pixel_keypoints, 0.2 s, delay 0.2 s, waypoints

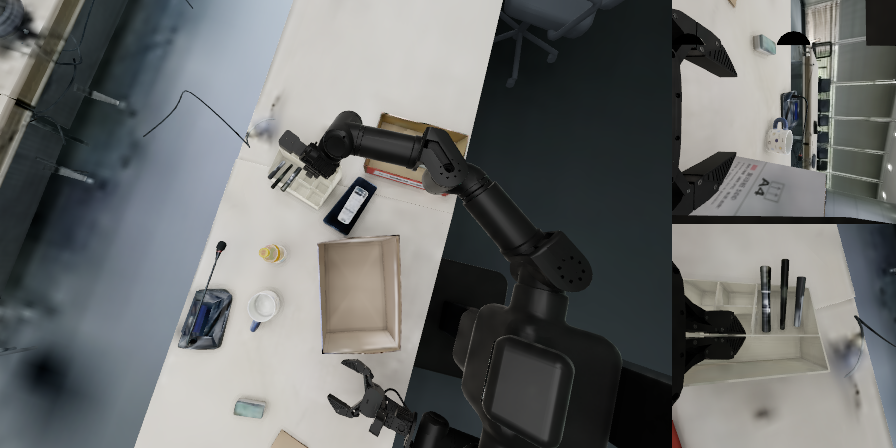R -85 -188 1001, -20 -2 98, 55 -83 10, 3. L -17 495 921, -88 -34 33, 38 -92 9, 108. Camera 1056, 1 -12 -99

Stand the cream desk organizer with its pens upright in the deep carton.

R481403415474417426476412425
